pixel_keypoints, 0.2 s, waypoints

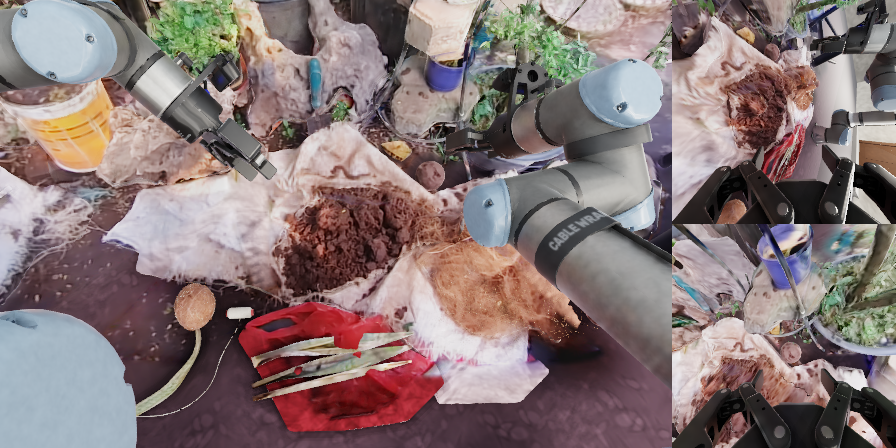R 256 -140 707, -22 2 98, 98 3 22, 88. L -119 -78 602, 66 61 44, 51 8 -86, 88. Camera 761, 2 -45 -89

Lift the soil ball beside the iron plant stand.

R645393634588408614635414613 L369351501440427501418430501
